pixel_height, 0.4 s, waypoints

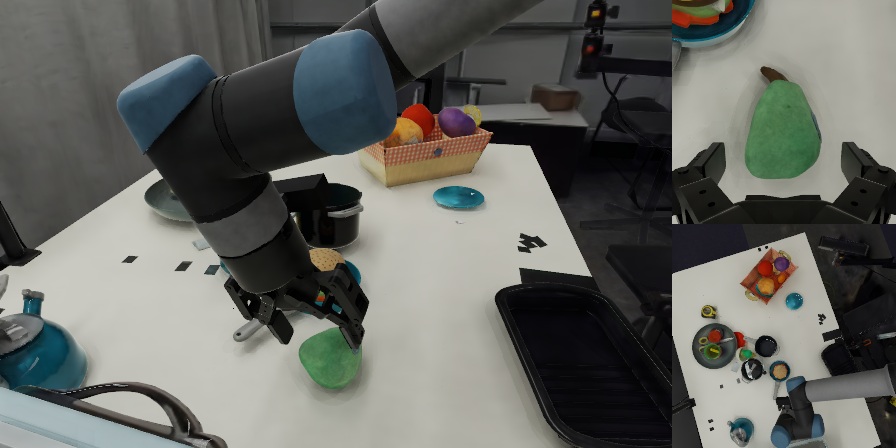R -22 341 360, 36 93 10, 87 -30 -39, 82. Camera 403, -1 49 87, 100 1 0

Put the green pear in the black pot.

R330350037500499501499
